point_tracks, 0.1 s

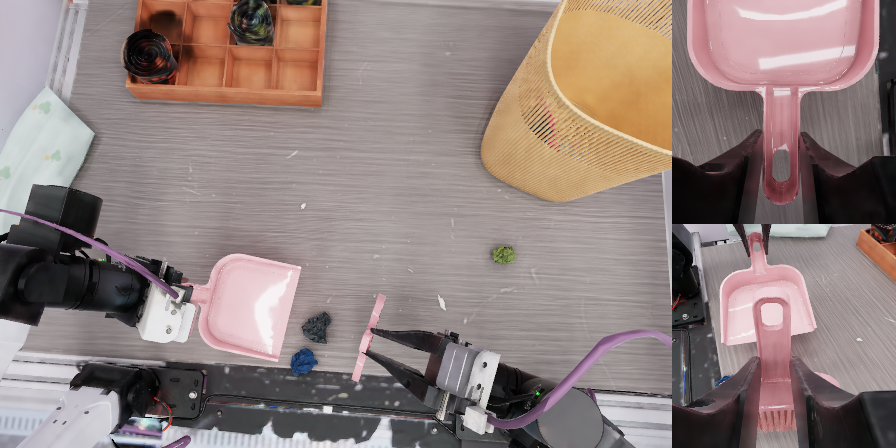R 47 143 515, -94 -32 11, 33 -93 16, 22. L -218 94 599, 61 23 76, -23 97 -11, 25. Camera 751, 0 -18 -98
0: (473.2, 378.9, 0.502)
1: (369.7, 360.3, 0.512)
2: (380.7, 326.5, 0.519)
10: (89.7, 279.8, 0.508)
11: (175.2, 307.2, 0.597)
12: (184.0, 275.3, 0.602)

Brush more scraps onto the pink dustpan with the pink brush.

0: (473.2, 378.9, 0.502)
1: (372.6, 351.4, 0.514)
2: (377.9, 335.2, 0.517)
10: (104.3, 304.7, 0.531)
11: (182.8, 327.4, 0.619)
12: (188.0, 313.9, 0.622)
